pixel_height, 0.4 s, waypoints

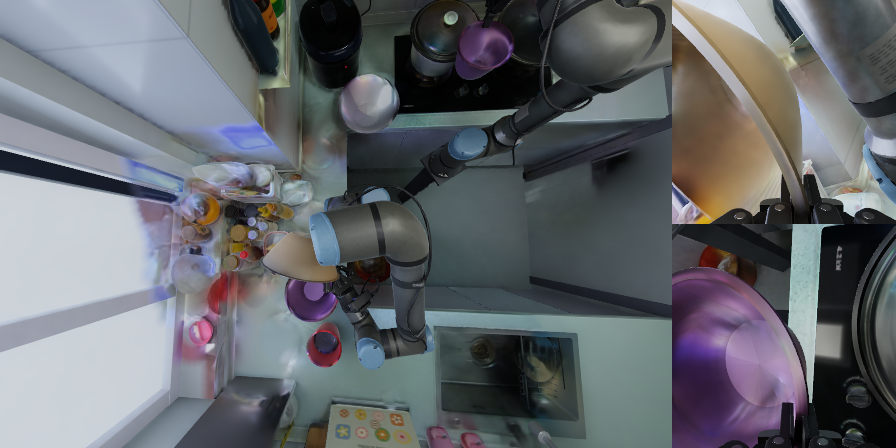R 459 669 741, -6 90 -44, -3 43 90, 8. L -89 711 -83, -48 -8 87, 72 54 44, 10. Camera 1000, -9 99 8, 100 9 0

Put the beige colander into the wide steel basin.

R487022332500500500492 L311241326454542502490
